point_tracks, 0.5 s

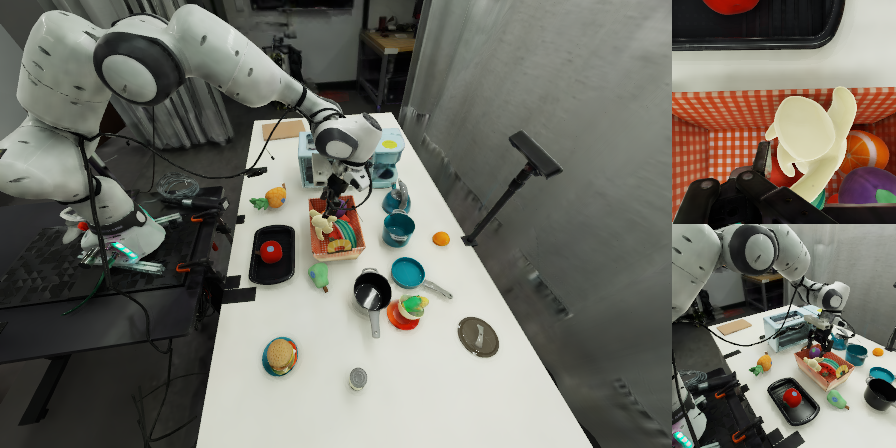R -45 -55 863, -41 62 67, -11 -76 63, 89. Camera 763, 0 -65 -76
0: (337.2, 184.0, 0.783)
1: (324.5, 220.0, 0.829)
2: (322.1, 197.9, 0.897)

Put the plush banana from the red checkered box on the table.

0: (329.6, 197.0, 0.815)
1: (317.7, 231.3, 0.859)
2: (316.1, 209.5, 0.930)
